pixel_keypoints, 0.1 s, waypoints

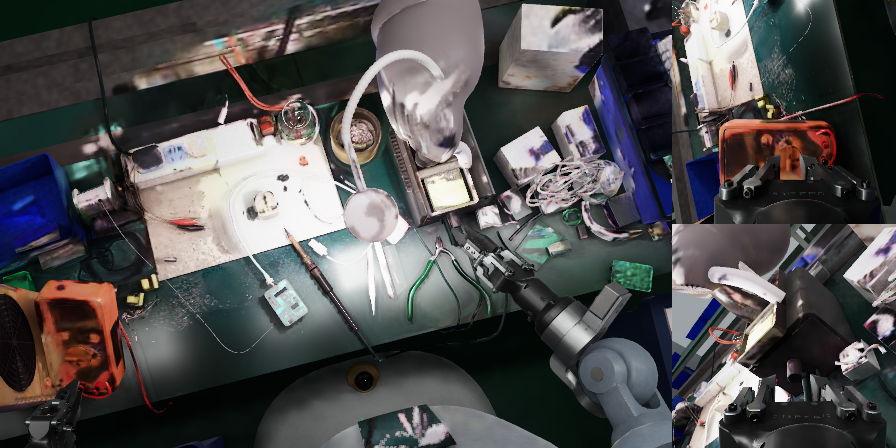R 194 13 1070, -63 -63 45, 62 -6 78, 37. L -351 225 948, 0 -44 90, -2 90 44, 22. Camera 1108, 0 -19 -98

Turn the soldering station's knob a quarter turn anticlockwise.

R681586504614509505631506502 L209847500244766500240730500
